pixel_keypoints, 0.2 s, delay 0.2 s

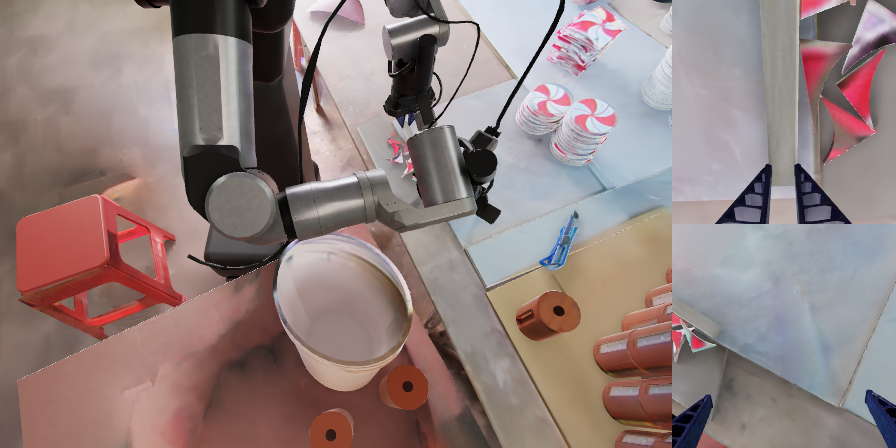R 249 -62 771, 41 -7 91, 77 56 -30, 103. L 186 -264 1013, 10 43 90, -95 31 -4, 18. Camera 850, -5 -42 -91

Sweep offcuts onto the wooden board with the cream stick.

L573301500566354500573351499
